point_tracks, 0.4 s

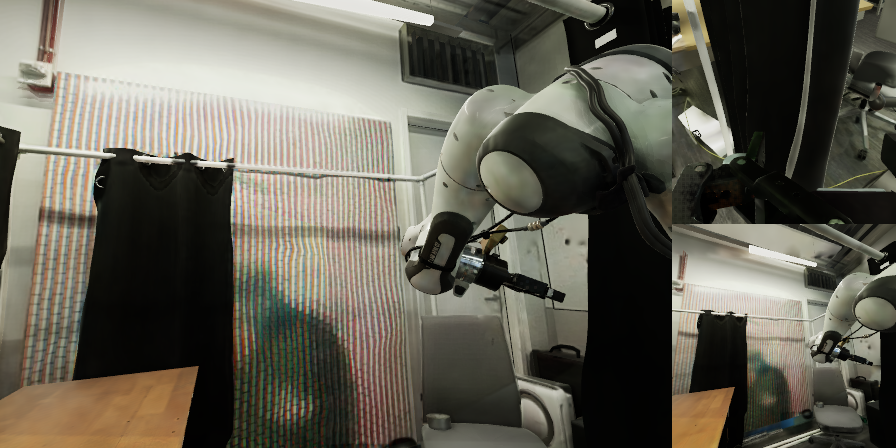R 479 159 716, 91 34 -24, -21 -14 -97, 81. Camera 328, -5 -98 17
0: (498.8, 276.0, 0.746)
1: (545.8, 295.4, 0.765)
2: (566.2, 298.7, 0.668)

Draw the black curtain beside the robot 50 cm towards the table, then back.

0: (498.8, 273.8, 0.753)
1: (545.6, 293.5, 0.771)
2: (565.7, 295.4, 0.674)
